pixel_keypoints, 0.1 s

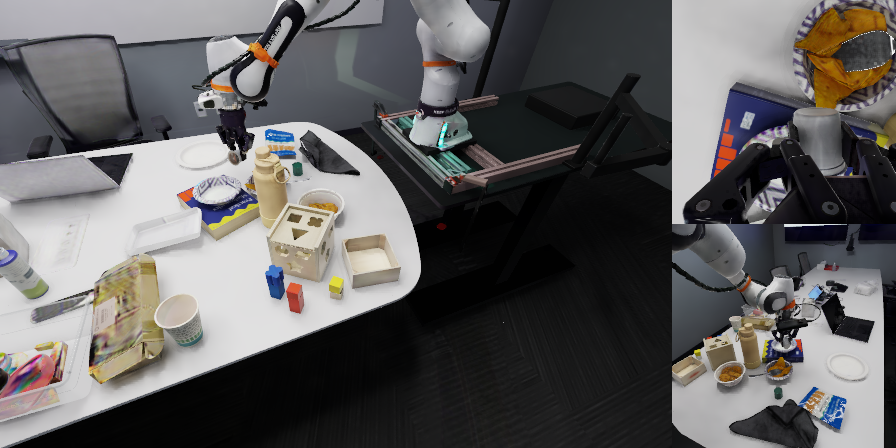R -320 -226 1085, -5 75 65, 88 34 -33, 37. Camera 732, 0 -73 -68

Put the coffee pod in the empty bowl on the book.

R379367461385417459389420471
